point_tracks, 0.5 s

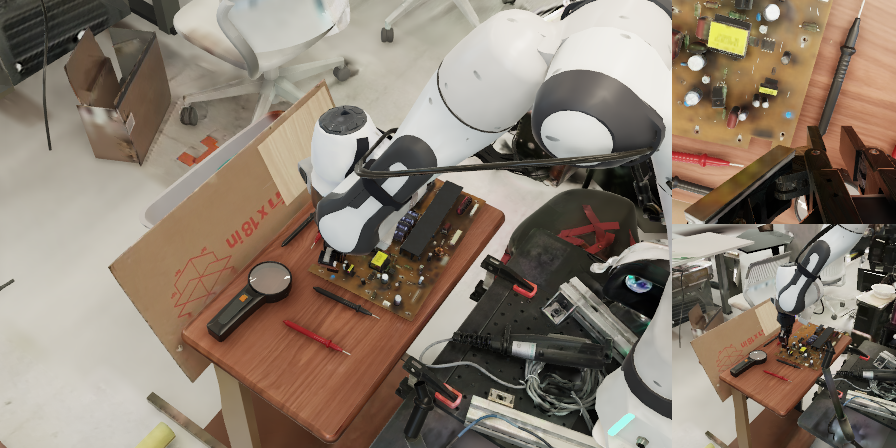R -1 66 1319, -3 63 78, -28 74 -61, 20. Camera 1165, 0 -63 -78
0: (337.1, 218.6, 1.226)
1: (338.4, 252.9, 1.331)
2: (332.1, 270.3, 1.307)

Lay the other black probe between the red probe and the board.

0: (317.1, 193.8, 1.271)
1: (315.4, 226.0, 1.380)
2: (321.1, 248.6, 1.347)
